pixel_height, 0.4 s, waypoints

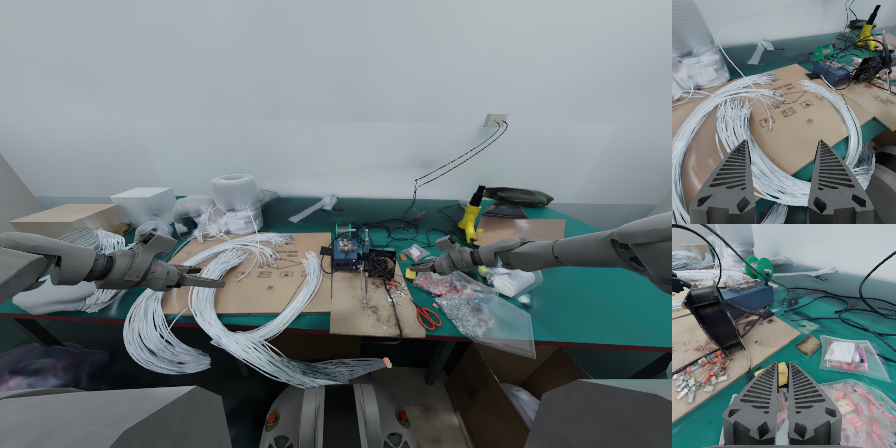R 351 557 645, -56 64 53, 69 0 73, 17. L -403 442 455, 35 71 62, 88 0 -48, 119. Base. Camera 586, 1 47 88, 100 -1 0

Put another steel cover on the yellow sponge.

R414265044498501500500 B500500500
